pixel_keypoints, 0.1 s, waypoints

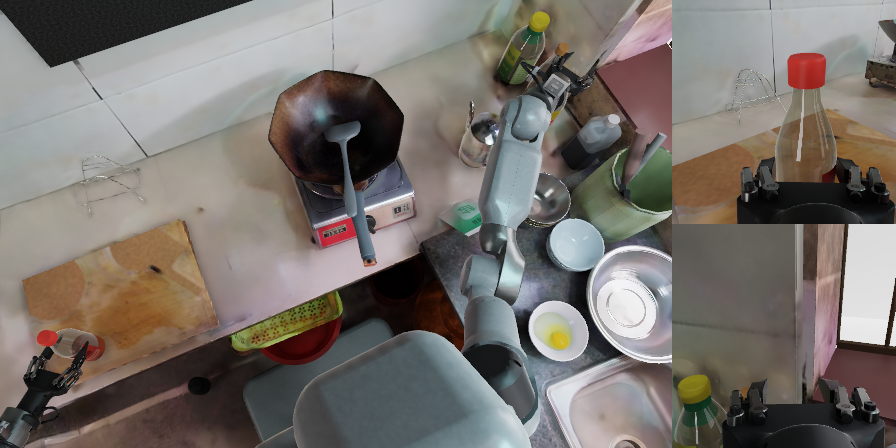R 605 -400 1221, 65 -58 50, 74 63 -22, 59. L -604 271 1138, 22 -73 65, 97 22 -9, 64. Camera 1312, 0 -33 -94

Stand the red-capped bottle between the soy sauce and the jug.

R724289500729244501759273500 L201748481243677484225670481
